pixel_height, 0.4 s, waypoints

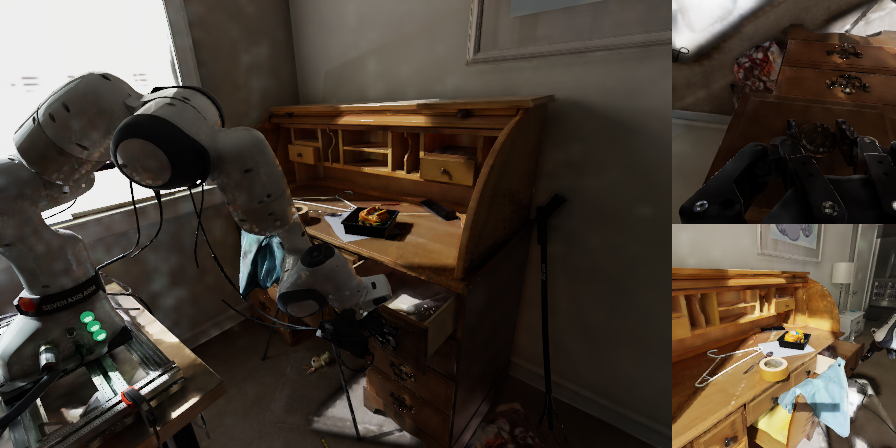R 88 600 653, 43 88 21, -69 17 71, 33. Camera 666, -3 38 93, 100 7 0

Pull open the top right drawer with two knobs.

R360367066491500508467
